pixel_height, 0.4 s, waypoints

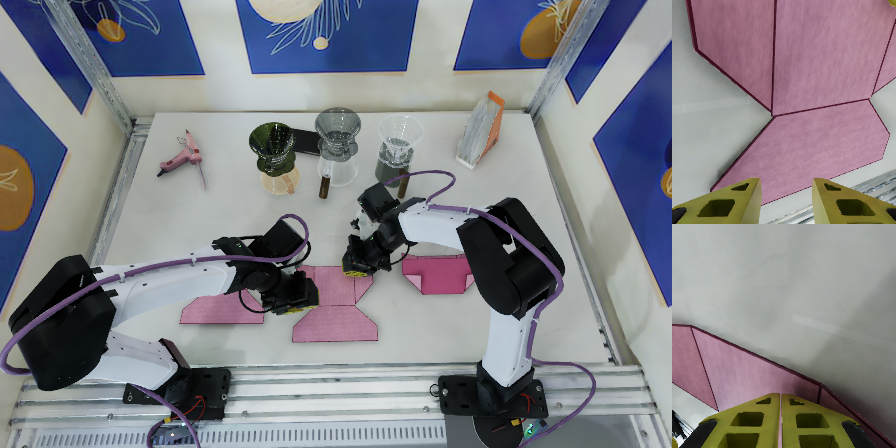R 22 838 378, -55 83 -13, 83 55 0, 0. L -66 799 285, 46 89 -4, 89 -45 9, 24. Camera 851, -1 86 52, 100 1 0

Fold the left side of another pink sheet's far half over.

R350273003503502497500 L298278067505503495522
